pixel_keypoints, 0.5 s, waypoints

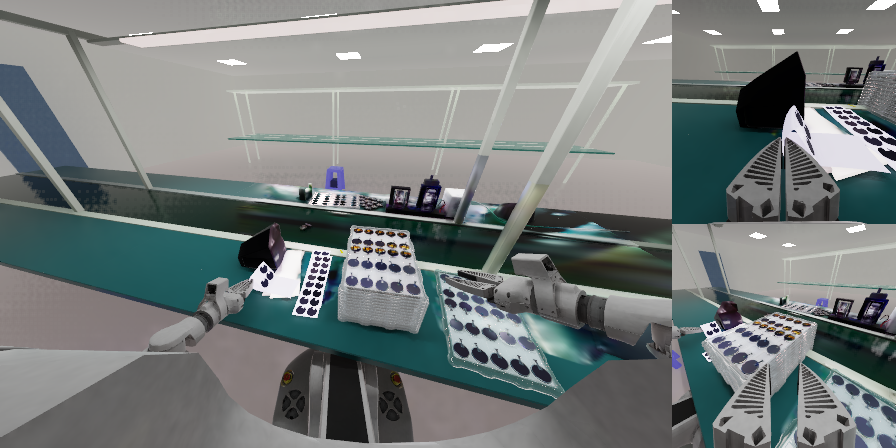R 363 161 576, -42 1 91, 88 -24 41, 49. L -352 239 789, 15 -18 97, 99 7 -14, 3. Base. Camera 658, 0 -86 -51

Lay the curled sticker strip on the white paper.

R669597500612587497628573503 L396610501418587502415587500 B500500500
